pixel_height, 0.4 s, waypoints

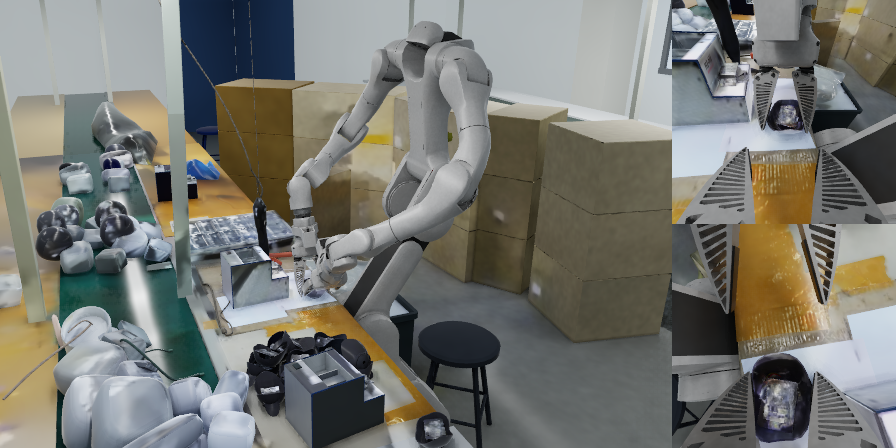R -70 886 1804, 14 95 -29, -97 8 -21, 79. L -46 837 1712, -18 67 72, 96 -6 29, 90. Camera 916, 0 34 94, 100 0 0

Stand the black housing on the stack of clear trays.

R313277072500500500496 L321289079500500500499
